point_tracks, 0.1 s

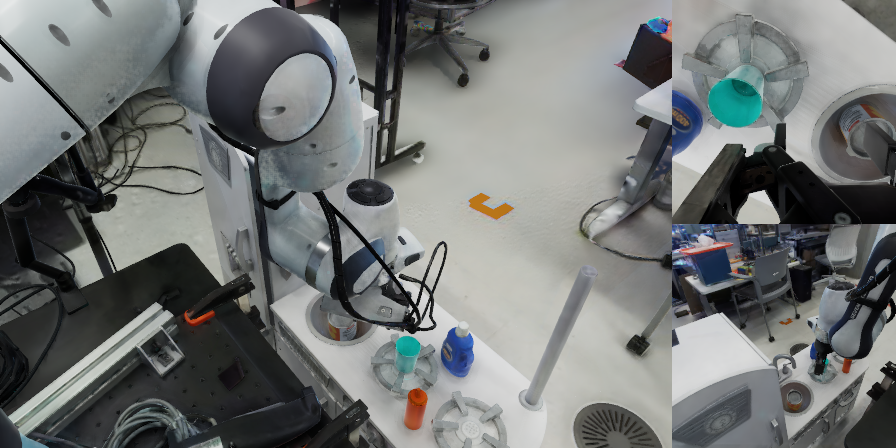R 71 184 987, 6 67 74, -95 -19 24, 61. Camera 913, 0 -75 -66
0: (372.5, 283.0, 0.898)
1: (393.5, 324.7, 0.977)
2: (352.5, 314.8, 0.997)

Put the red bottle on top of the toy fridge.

0: (401.3, 306.8, 0.817)
1: (418.4, 343.5, 0.906)
2: (372.0, 343.4, 0.907)
